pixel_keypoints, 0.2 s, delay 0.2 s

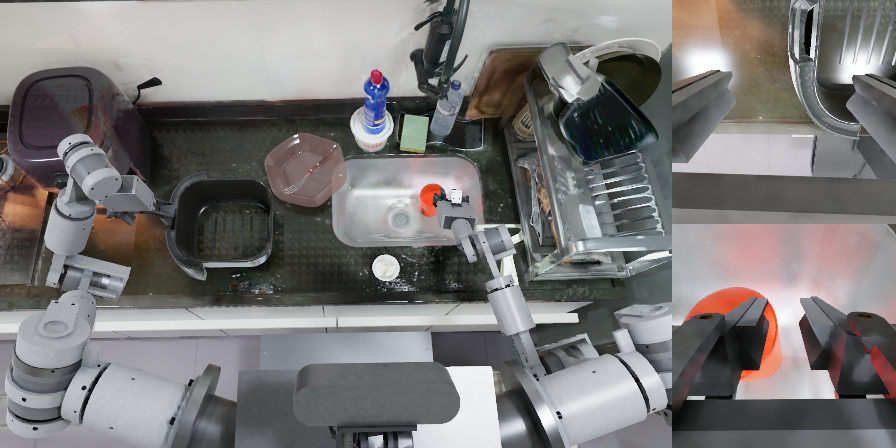R 326 -89 1441, 6 -43 90, 100 8 -3, 23. L -435 -8 1165, 1 34 94, 100 -1 -1, 74. Camera 1298, 0 -34 -94

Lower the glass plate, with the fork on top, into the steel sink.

R618486482603460484620462484 L296466500336495500297495500
